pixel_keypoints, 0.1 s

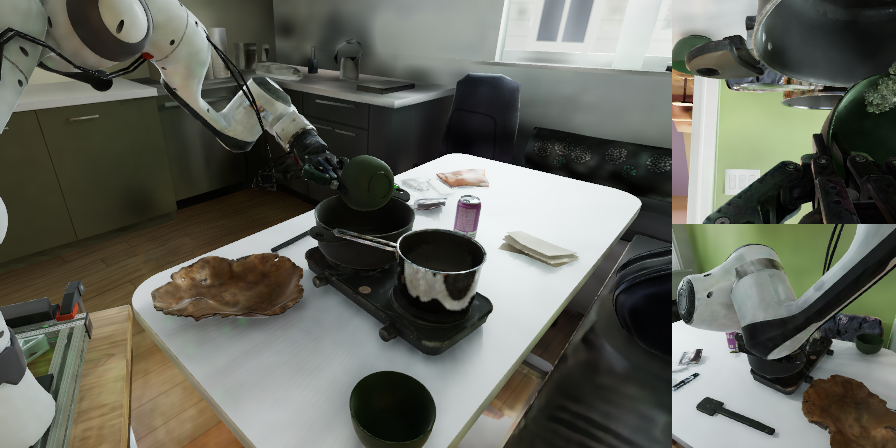R 20 -75 883, 58 69 -43, 76 -26 60, 8. Camera 567, 0 -89 -45

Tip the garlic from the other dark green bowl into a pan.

R480407522507450513514448508
